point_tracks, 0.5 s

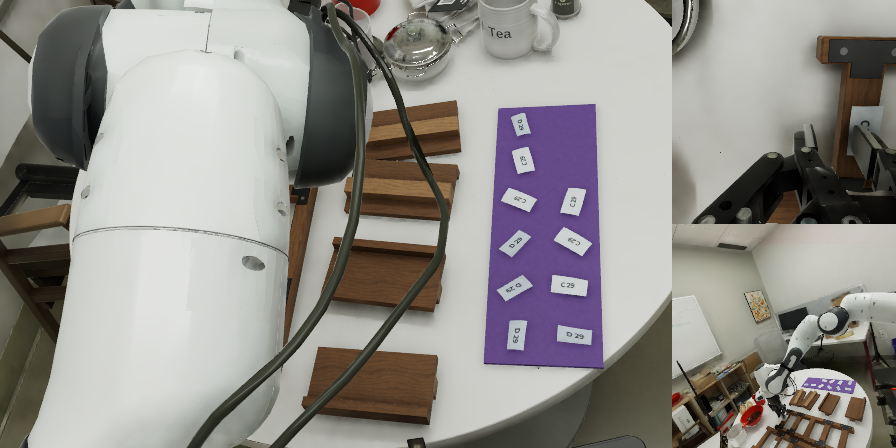R -89 -141 1159, 23 58 78, -14 81 -57, 34. Camera 853, -23 -57 -79
0: (246.1, 62.2, 1.065)
1: (276.3, 110.6, 1.174)
2: (269.5, 138.7, 1.144)

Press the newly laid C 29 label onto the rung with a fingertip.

0: (246.3, 63.1, 1.063)
1: (276.8, 111.2, 1.171)
2: (270.0, 139.4, 1.141)
